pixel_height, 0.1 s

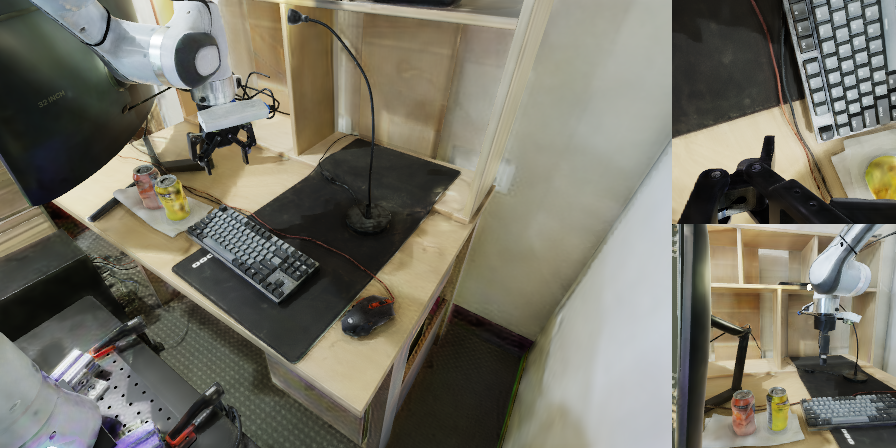R -262 448 730, -2 100 -1, -83 -3 -56, 88. Camera 627, 0 65 76, 100 1 0

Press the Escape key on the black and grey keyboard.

done
